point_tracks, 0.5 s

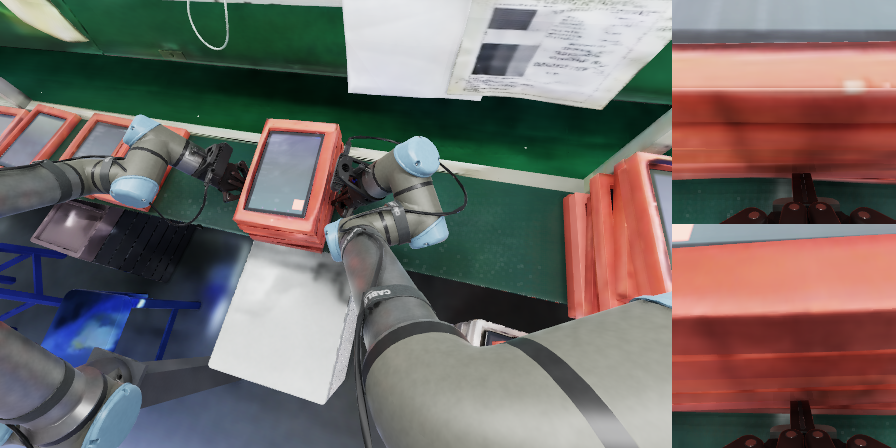R 1 -55 776, -50 20 85, 22 -91 34, 0. L -224 -87 828, 68 39 62, -20 92 -35, 0. Camera 739, -12 -38 -92
0: (361.9, 190.3, 0.675)
1: (335.4, 206.8, 0.773)
2: (337.1, 200.1, 0.780)
10: (218.1, 172.8, 0.753)
11: (256.5, 196.7, 0.824)
12: (258.5, 190.6, 0.831)

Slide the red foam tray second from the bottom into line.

0: (362.1, 190.9, 0.680)
1: (335.7, 207.5, 0.777)
2: (337.4, 200.8, 0.784)
10: (219.1, 173.2, 0.753)
11: (257.4, 197.1, 0.824)
12: (259.5, 190.8, 0.831)
